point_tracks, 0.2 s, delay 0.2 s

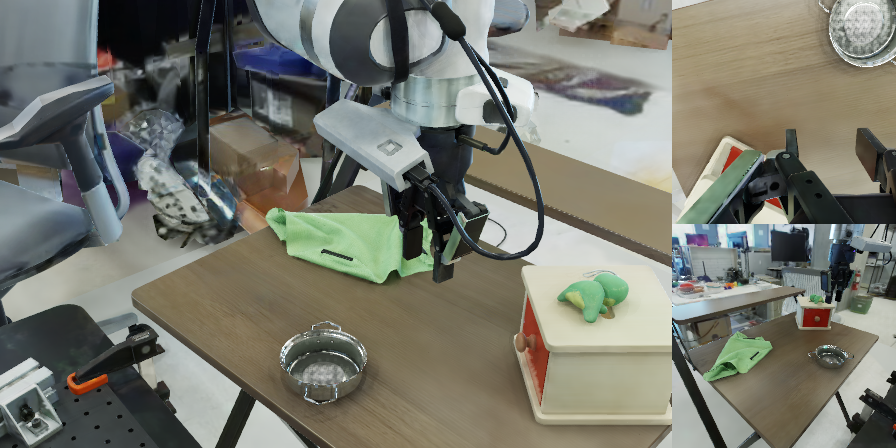R 95 38 872, 0 86 52, -54 -43 72, 48. Camera 649, 0 -86 -51
0: (433.6, 157.0, 0.810)
1: (447.9, 276.1, 0.847)
2: (407.0, 245.6, 0.896)

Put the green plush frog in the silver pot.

0: (577.9, 145.2, 0.818)
1: (584.3, 264.3, 0.854)
2: (539.7, 234.3, 0.904)
